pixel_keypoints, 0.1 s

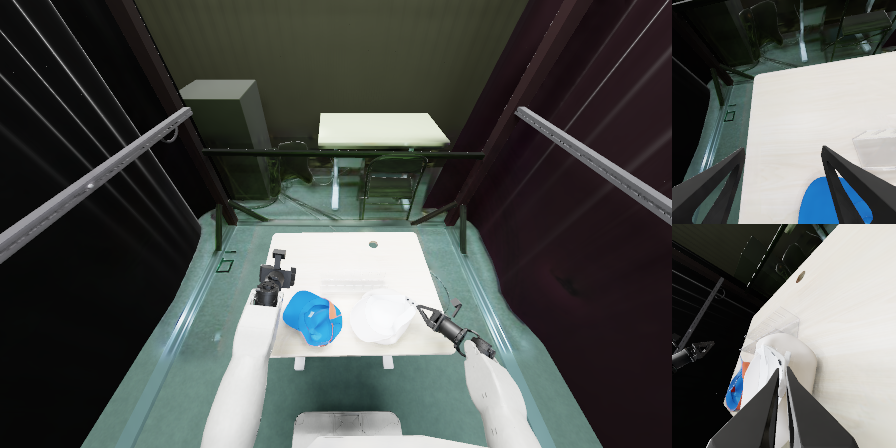R 324 320 813, -58 -37 72, 59 42 69, 7. L -215 175 833, -6 -17 98, 99 14 8, 80. Base. Camera 913, 0 -68 -74

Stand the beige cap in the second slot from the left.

R618661468586624478587625468 L449598479466578480444569482
